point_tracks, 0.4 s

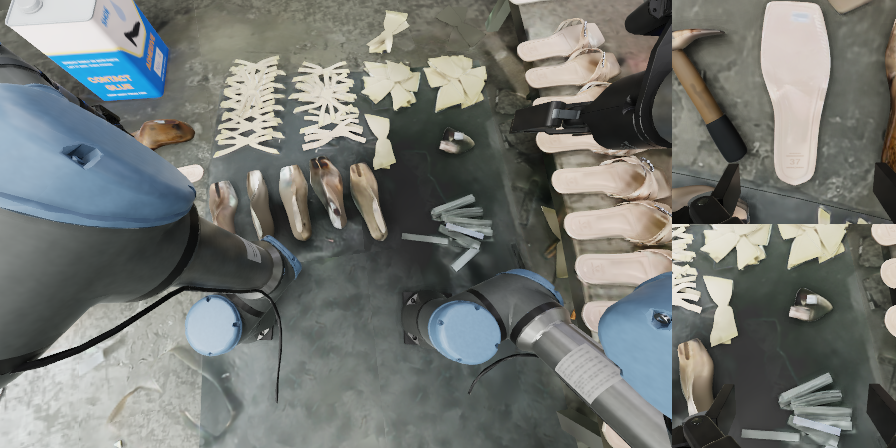R 315 -146 381, 4 -24 97, 100 5 -3, 88. L -535 -184 659, 1 23 97, -29 -93 22, 88. Camera 751, -2 -23 -97
0: (629.1, 113.2, 0.264)
1: (507.0, 126.5, 0.382)
2: (579.4, 129.4, 0.379)
10: (88.7, 126.5, 0.542)
11: (130.9, 136.9, 0.671)
12: (135.3, 172.4, 0.647)

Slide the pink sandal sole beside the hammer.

done
